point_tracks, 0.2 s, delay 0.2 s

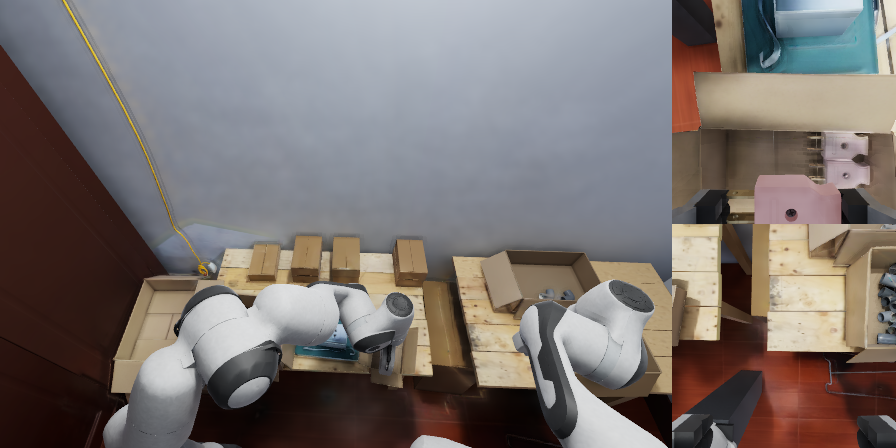R 502 302 798, -2 64 77, 100 3 0, 78. L 155 376 1046, 0 64 77, 18 -76 63, 58. Camera 1140, 0 -64 -77
0: (577.3, 332.0, 0.705)
1: (527.6, 351.1, 0.798)
2: (569.1, 352.6, 0.797)
10: (391.0, 330.3, 0.953)
11: (387.0, 333.5, 1.070)
12: (384.9, 358.2, 1.021)

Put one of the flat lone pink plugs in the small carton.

0: (576.5, 332.2, 0.706)
1: (526.9, 351.3, 0.799)
2: (568.4, 352.8, 0.799)
10: (392.6, 331.6, 0.958)
11: (388.5, 335.4, 1.074)
12: (386.5, 358.5, 1.028)
